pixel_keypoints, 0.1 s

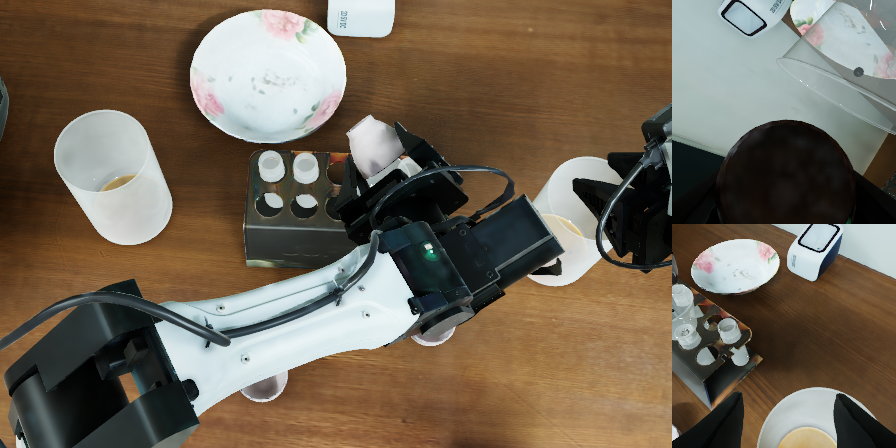R 252 -45 709, -57 -45 69, 79 -53 30, 44. L 41 -70 735, -29 -71 64, -76 57 29, 56. Camera 856, 4 -38 -92

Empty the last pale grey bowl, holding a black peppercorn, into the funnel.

R870516500739457499788402501 L595538500514417476583382512
